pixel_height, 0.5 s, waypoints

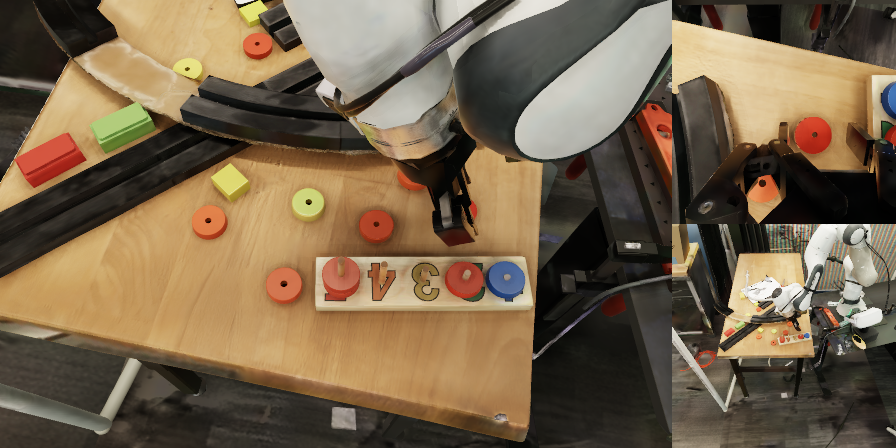R 136 520 288, 43 90 1, 2 0 -100, 54. Camera 544, 0 89 46, 100 0 0

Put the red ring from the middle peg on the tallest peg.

R468198036499501550501
